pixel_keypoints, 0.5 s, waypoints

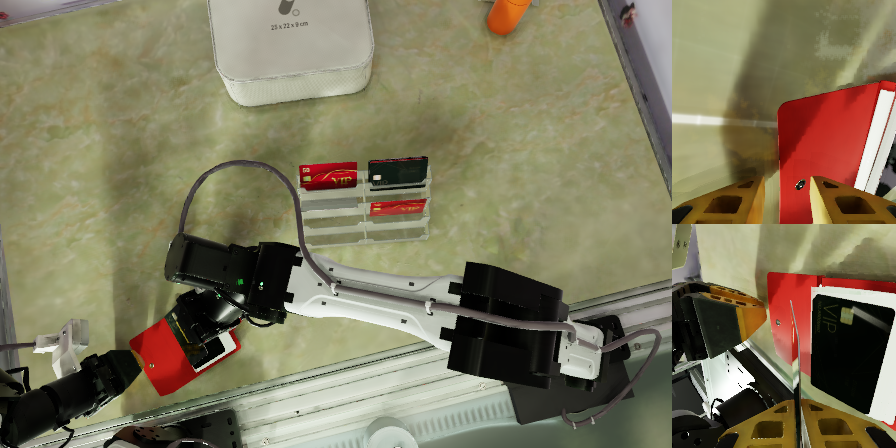R -203 150 708, -60 52 61, 58 -24 78, 1. L -314 220 765, 46 -15 87, 69 -56 -46, 22. Camera 808, 0 -17 -99

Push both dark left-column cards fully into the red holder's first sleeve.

R399601500355659502364652498 L227762502305702505292717501
